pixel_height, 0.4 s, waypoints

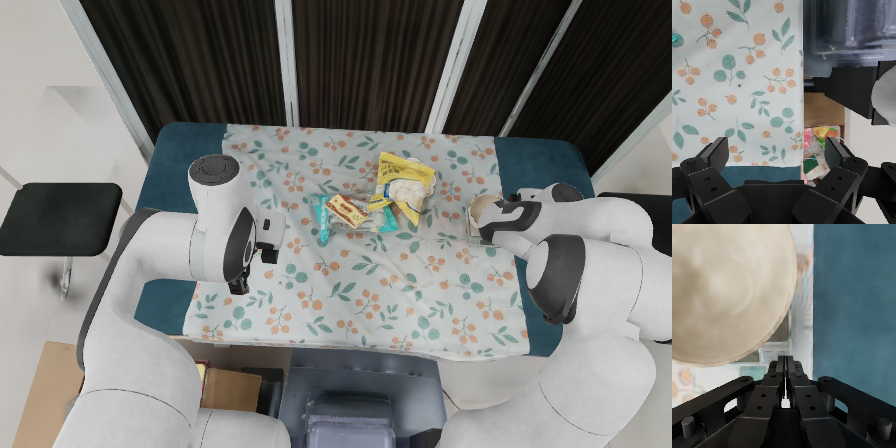R 497 1074 550, 1 98 17, 100 0 -5, 1. L -169 819 353, -2 100 -4, -9 -4 -100, 85. Camera 1113, 1 87 49, 100 -1 0

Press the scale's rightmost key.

R507243034500500500499
